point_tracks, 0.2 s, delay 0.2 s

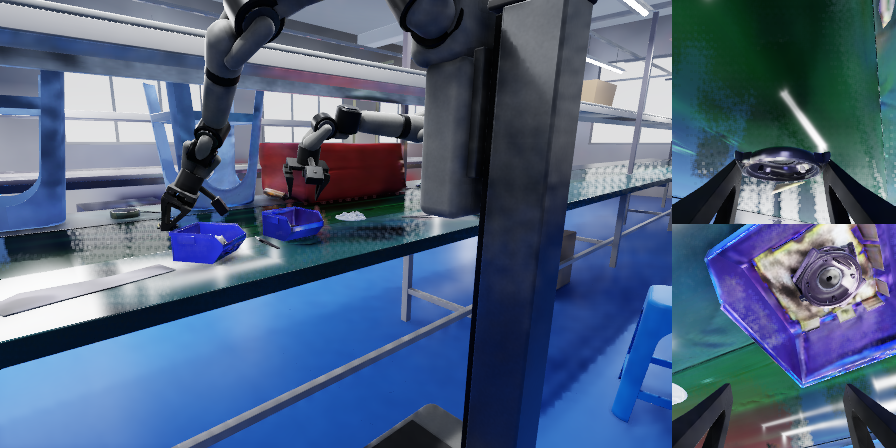R -87 -76 1002, -16 88 44, -96 -3 -28, 68. L -397 -2 893, -47 88 6, 24 20 -95, 49. Camera 237, 0 -98 -21
0: (309.1, 151.6, 0.949)
1: (319.3, 196.1, 1.015)
2: (286.9, 194.4, 0.990)
10: (190.8, 178.3, 0.885)
11: (165.6, 226.3, 0.860)
12: (170.9, 220.6, 0.926)

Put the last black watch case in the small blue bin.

0: (320.0, 150.3, 1.003)
1: (336.2, 195.6, 1.042)
2: (300.2, 190.1, 1.063)
10: (226.9, 154.8, 0.888)
11: (202.6, 201.6, 0.882)
12: (211.9, 198.4, 0.940)
